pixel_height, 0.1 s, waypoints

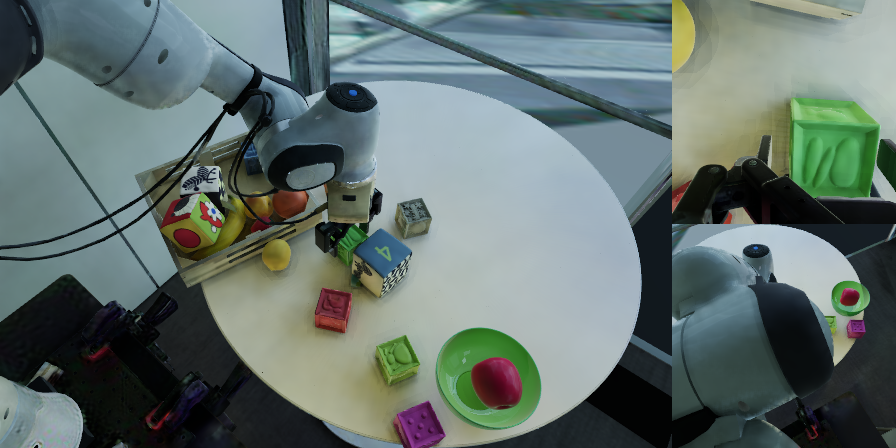R 24 721 483, 0 100 -1, 75 1 66, 78. Camera 758, 0 81 59, 100 0 0

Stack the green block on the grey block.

R348241034500500500455
